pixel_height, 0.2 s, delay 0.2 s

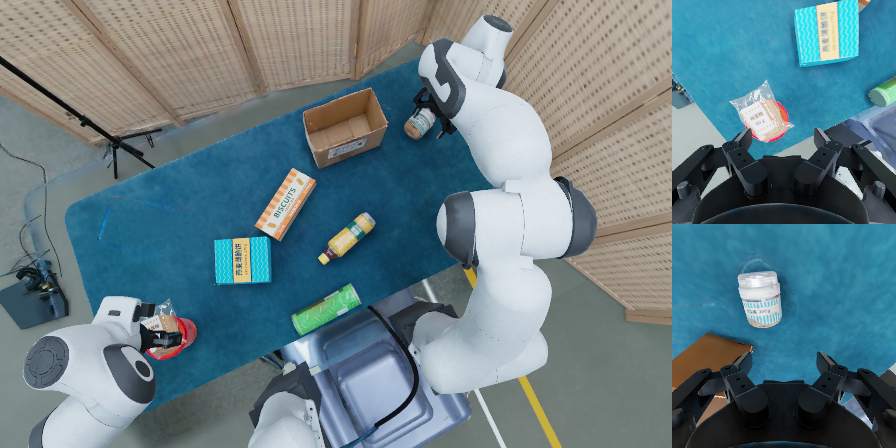R 272 955 482, -23 95 -24, 69 -2 -72, 85. L -410 847 -96, -1 100 0, 100 1 -8, 85. Camera 1101, 0 98 19, 100 0 0

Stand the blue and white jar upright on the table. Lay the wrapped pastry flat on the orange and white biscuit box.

R429113111493493508500 L155335236500477499500
